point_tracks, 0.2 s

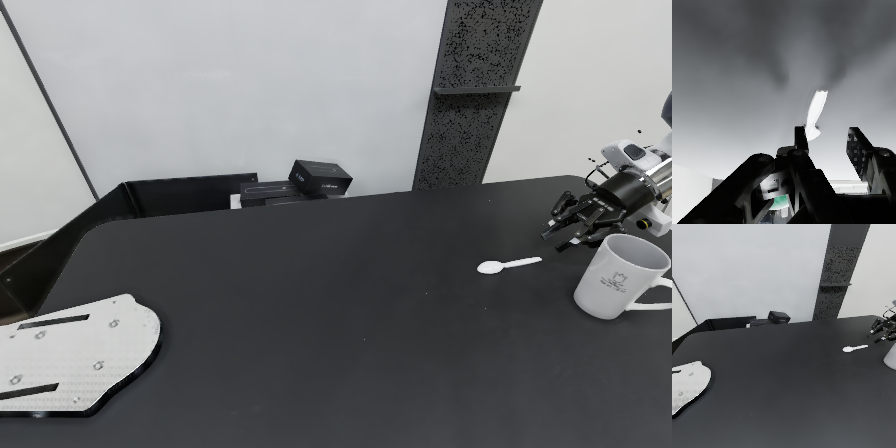R 430 31 649, -75 62 24, 25 60 -76, 35. Camera 463, 2 -79 -61
0: (612.3, 201.3, 0.620)
1: (544.2, 231.3, 0.670)
2: (565.2, 249.0, 0.628)

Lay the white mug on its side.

0: (616.8, 184.0, 0.588)
1: (549.9, 223.7, 0.652)
2: (571.4, 240.7, 0.611)
